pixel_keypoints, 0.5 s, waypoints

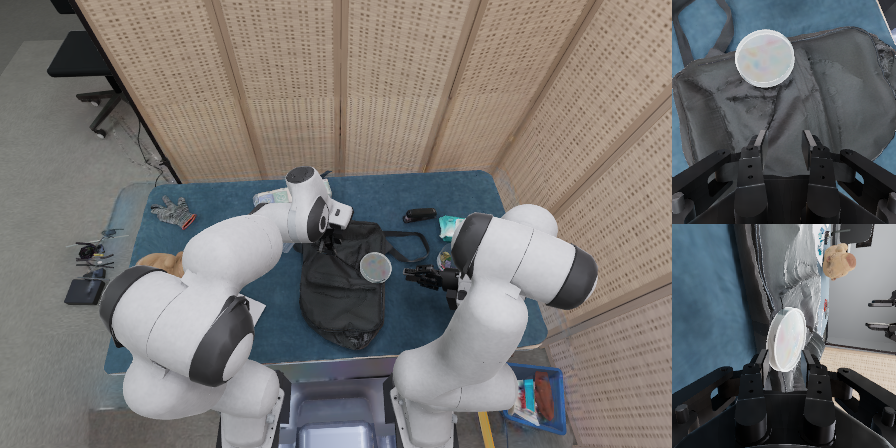R 242 166 1141, -88 -5 47, -36 -58 -73, 32. L -3 67 1079, 25 56 79, -33 82 -48, 34. Camera 1160, 0 -51 -86

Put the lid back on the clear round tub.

R602585525568583524565571525 L489500500496542502501524498
